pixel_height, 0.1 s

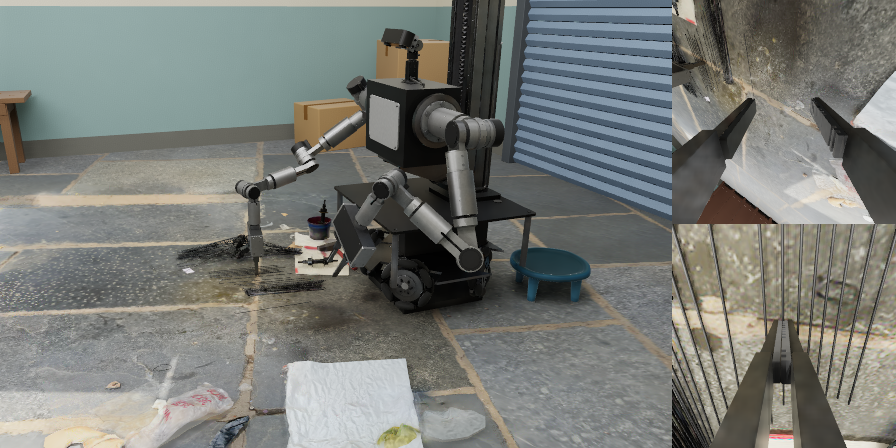R -295 921 2008, -1 100 0, -22 -1 98, 1. L -8 682 1525, -41 84 36, 31 50 -81, 46. Camera 937, 0 34 94, 100 0 0

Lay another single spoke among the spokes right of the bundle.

R257272016500500500499 L333266254500500500501
